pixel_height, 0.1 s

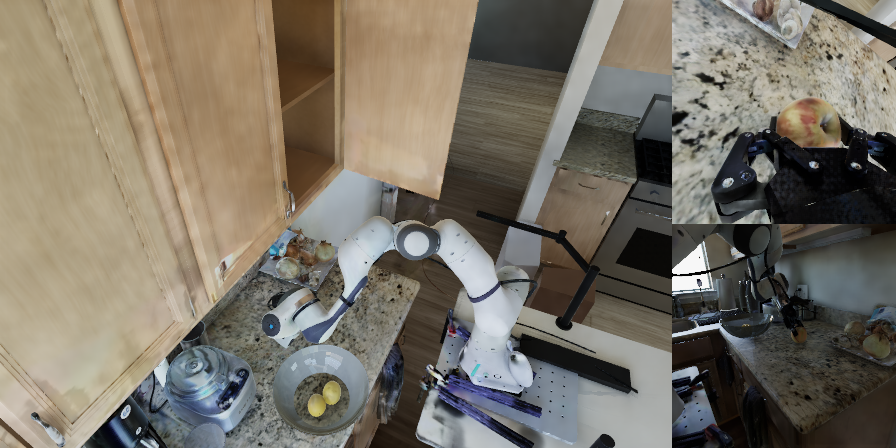R -82 1239 952, 32 71 63, 93 -37 -6, 80. Camera 1273, 0 64 77, 100 0 0

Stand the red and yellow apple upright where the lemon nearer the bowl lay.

R313316035500498499461
